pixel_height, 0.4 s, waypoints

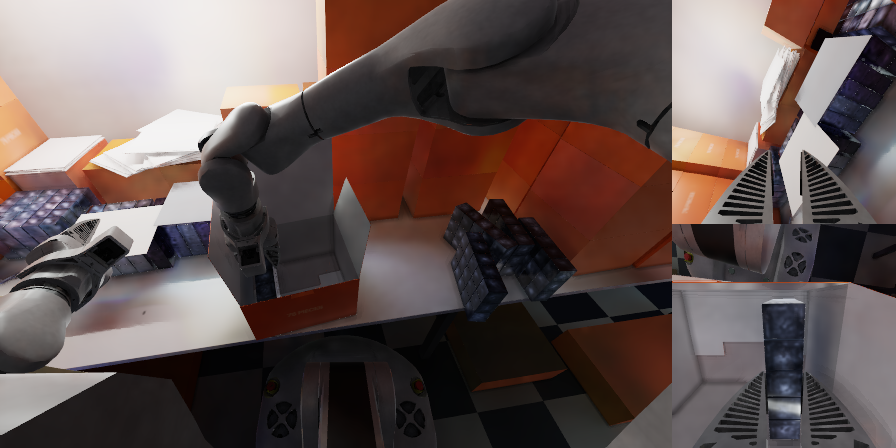R -181 537 404, -7 98 21, -96 -1 -27, 46. L -479 398 385, -41 34 85, 45 88 -14, 36. Base. Head 0 44. Camera 682, 0 70 71, 100 1 0

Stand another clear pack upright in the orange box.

R263265145500500500515 L103232284500500500501 B500500500
